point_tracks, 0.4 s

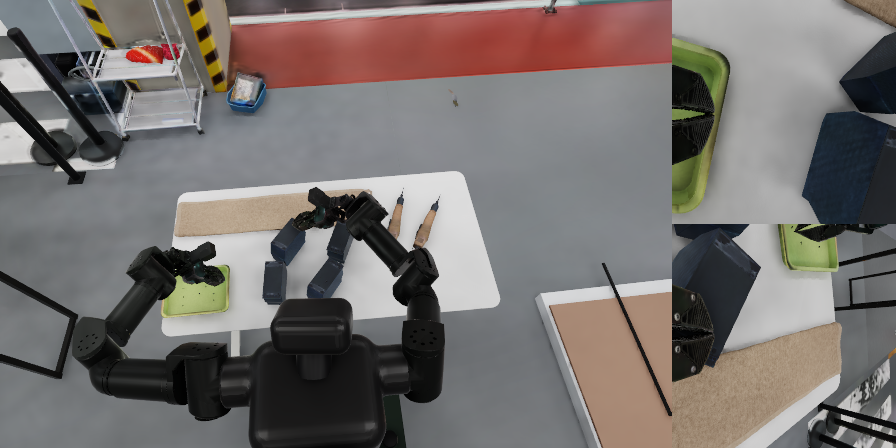R -147 2 1484, -79 22 58, 11 -87 49, 0. L -403 194 1451, 44 33 84, 30 82 -48, 2. Camera 1408, -2 -50 -87
0: (320.7, 216.6, 1.415)
1: (294.8, 226.8, 1.479)
2: (295.6, 222.0, 1.488)
10: (197.2, 270.9, 1.351)
11: (222.2, 281.8, 1.446)
12: (221.1, 276.2, 1.457)

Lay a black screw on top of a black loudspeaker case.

0: (321.0, 217.1, 1.416)
1: (295.2, 227.5, 1.481)
2: (296.1, 222.7, 1.490)
10: (210.3, 258.8, 1.335)
11: (234.8, 269.3, 1.432)
12: (233.5, 264.3, 1.441)
